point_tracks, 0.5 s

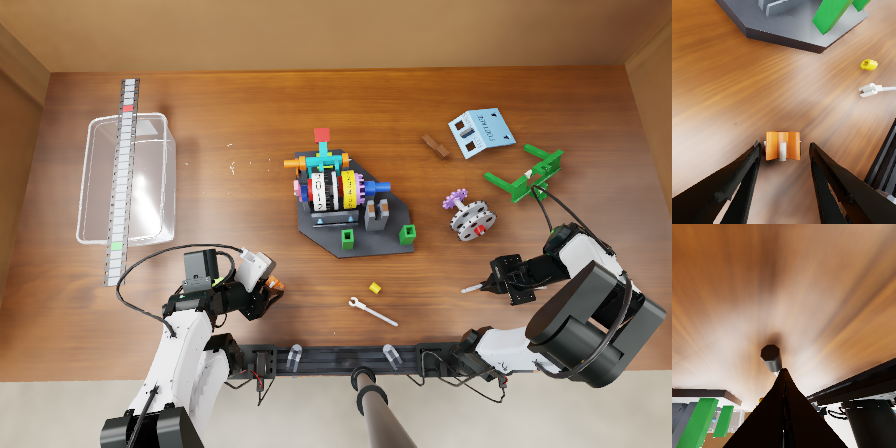R 340 145 862, -42 37 83, 20 93 -32, 0. L -148 144 862, 57 -3 82, 73 48 -49, 52. Camera 894, -1 -30 -95
0: (530.9, 274.2, 0.763)
1: (484.8, 283.8, 0.865)
2: (487.6, 292.5, 0.859)
10: (228.1, 298.1, 0.764)
11: (281.2, 296.9, 0.845)
12: (260.8, 279.2, 0.880)

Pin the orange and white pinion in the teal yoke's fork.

0: (532.0, 268.8, 0.756)
1: (486.0, 278.5, 0.860)
2: (488.8, 287.3, 0.854)
10: (228.5, 297.3, 0.766)
11: (281.2, 296.6, 0.847)
12: (260.4, 278.8, 0.882)
